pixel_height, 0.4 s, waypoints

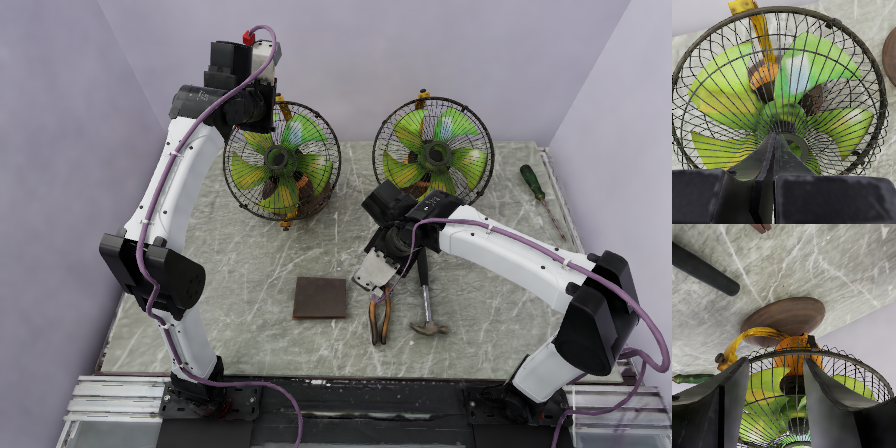R 115 702 460, -9 92 39, -81 -30 50, 40. L -150 541 637, 21 58 79, 97 0 -26, 0. Camera 872, -2 82 57, 100 3 0

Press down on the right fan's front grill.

R413190239514531531486 L270121331500500500500
